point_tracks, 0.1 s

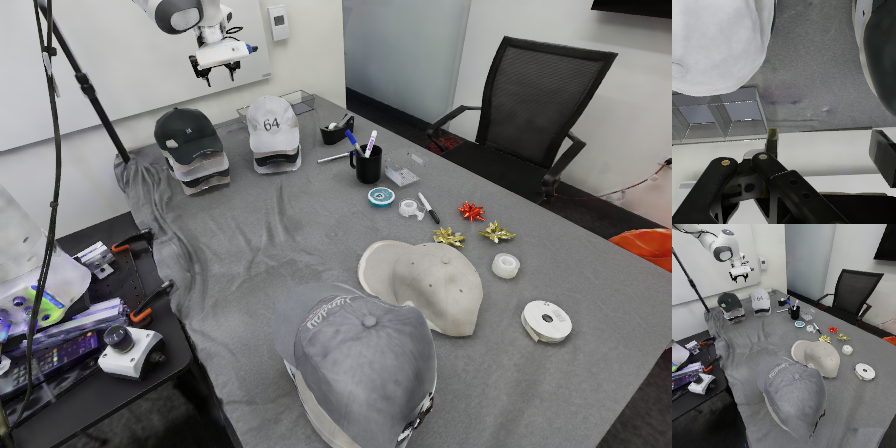R -364 -451 1044, -14 39 91, -90 34 -28, 70. Camera 617, -6 -74 -67
0: (212.6, 47.6, 0.935)
1: (234.4, 77.7, 1.057)
2: (206.0, 84.0, 1.032)

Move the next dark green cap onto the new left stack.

0: (180.8, 52.9, 0.911)
1: (203.9, 84.5, 1.033)
2: (175.2, 92.3, 0.998)
